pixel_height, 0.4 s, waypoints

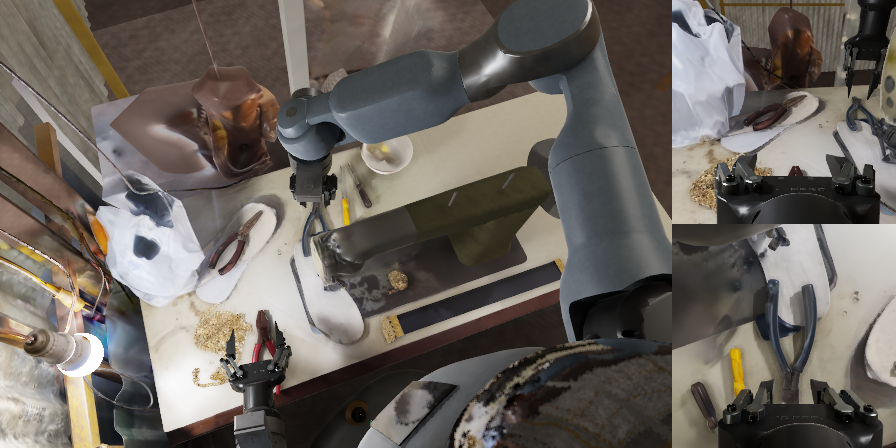R -43 905 438, 0 100 3, -100 0 1, 38. L -150 873 169, -17 42 89, 98 0 19, 77. Camera 939, 0 92 40, 100 0 0

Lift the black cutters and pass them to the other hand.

R317205030500500500501 L248344097502490500501
